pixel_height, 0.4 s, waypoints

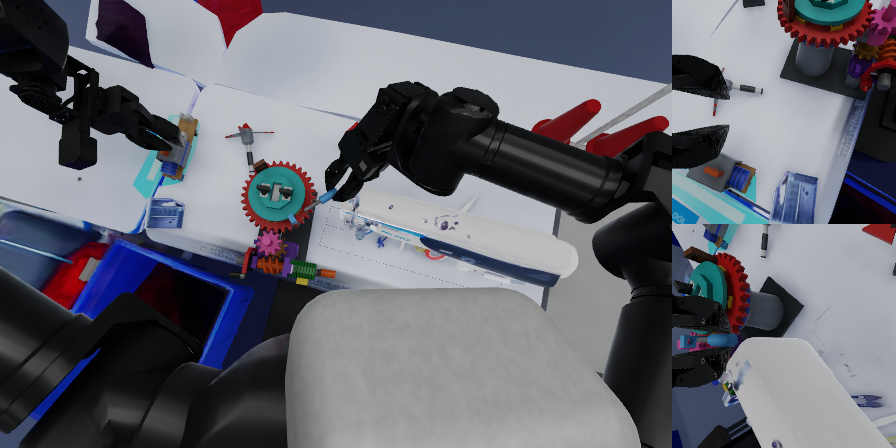R -5 648 201, -41 88 -25, 53 0 -85, 16. L -356 665 315, 33 94 -3, -94 33 -14, 29. Camera 863, 0 98 20, 100 0 0

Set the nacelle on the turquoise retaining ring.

R333192215500500500484 L167126122513532535501
